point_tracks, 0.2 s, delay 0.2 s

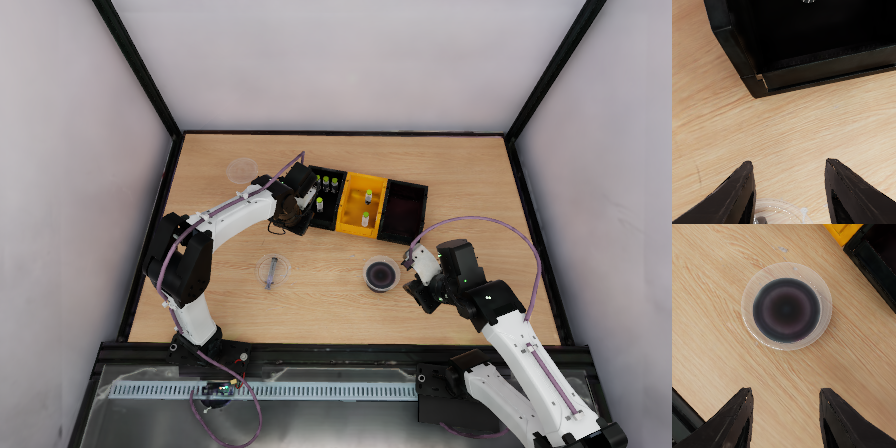R 179 136 852, -38 4 92, 73 -60 33, 36. L -107 2 1003, 8 26 96, 91 37 -18, 35. Camera 968, 0 -49 -87
0: (447.8, 289.2, 0.741)
1: (405.3, 290.9, 0.843)
2: (421.2, 275.2, 0.861)
10: (287.8, 211.6, 0.887)
11: (306.0, 228.3, 0.998)
12: (287.8, 220.8, 1.007)

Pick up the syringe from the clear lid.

0: (447.8, 289.2, 0.741)
1: (405.2, 290.9, 0.843)
2: (421.2, 275.1, 0.861)
10: (277.1, 230.5, 0.860)
11: (299.1, 235.7, 0.976)
12: (279.3, 230.0, 0.983)
